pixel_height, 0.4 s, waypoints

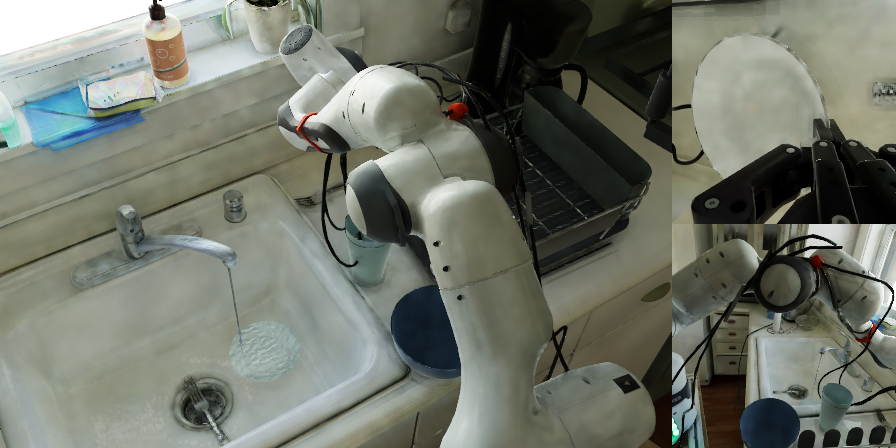R 81 1001 1128, 45 87 22, -77 50 -40, 3. Camera 1071, 0 74 67, 100 0 0

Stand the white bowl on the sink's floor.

R313150119501499497497
